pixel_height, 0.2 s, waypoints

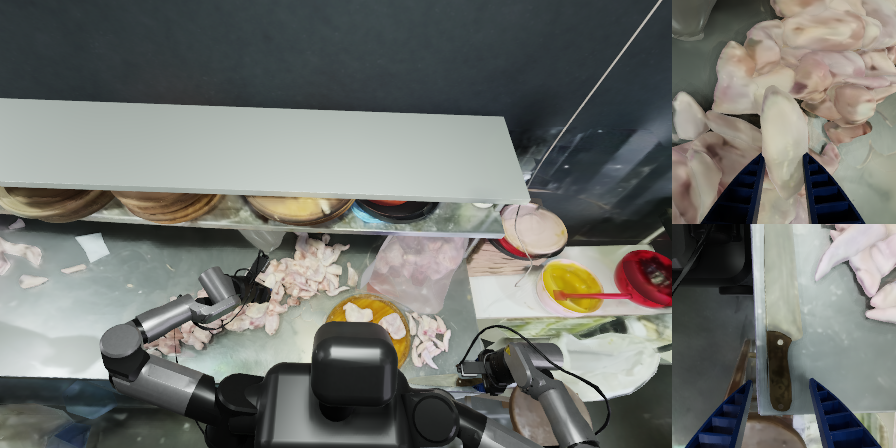R 460 1204 224, -18 98 1, 1 -1 100, 45. L -212 1179 499, 29 87 40, 89 -9 -44, 29. Camera 1280, 2 84 55, 100 -2 0

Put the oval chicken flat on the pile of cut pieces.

R475378076500500500501 L251293102503496503471
